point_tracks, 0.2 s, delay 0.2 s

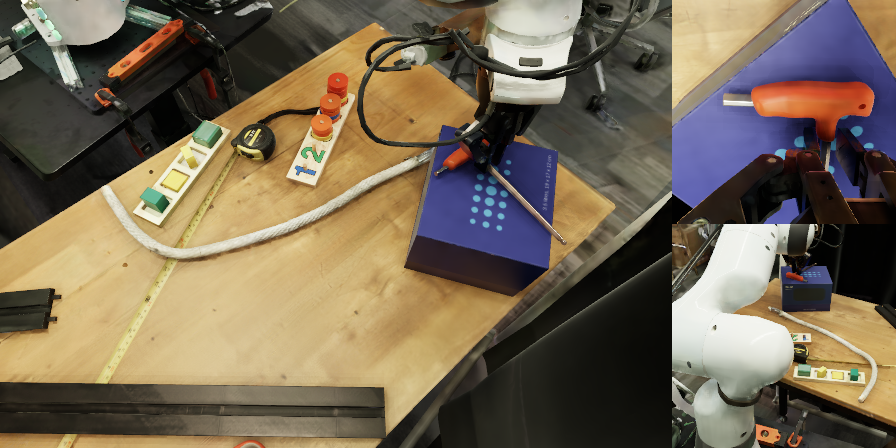R 208 -90 610, 7 54 84, 82 -51 26, 15. Camera 644, 0 -45 -89
0: (510.0, 89.5, 0.510)
1: (478.2, 164.8, 0.606)
2: (496.6, 153.0, 0.615)

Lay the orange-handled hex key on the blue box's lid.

0: (507.4, 91.3, 0.511)
1: (480.6, 164.2, 0.609)
2: (491.3, 157.3, 0.614)
